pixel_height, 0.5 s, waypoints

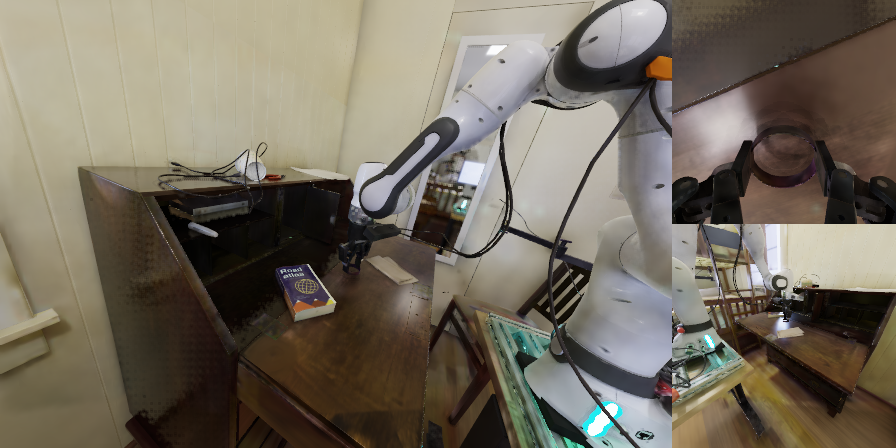R 114 361 633, 0 100 -1, 75 1 66, 53. Camera 385, 5 32 94, 99 -17 0

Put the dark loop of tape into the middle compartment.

R354258061501500500460
